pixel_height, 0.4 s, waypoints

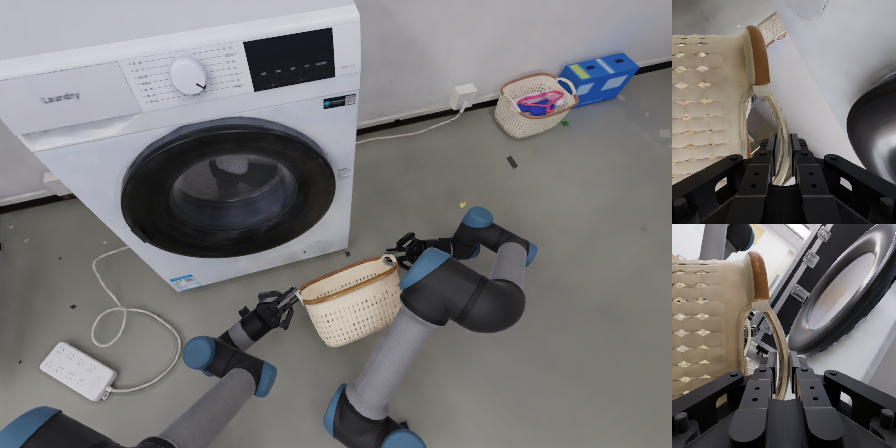R 166 985 478, -94 -26 -22, -5 -54 84, 11. L -121 986 353, 78 -17 60, -58 -55 60, 12. Camera 1196, 0 86 51, 100 0 0

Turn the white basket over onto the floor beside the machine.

R400252208487501495498 L303291209486500495499
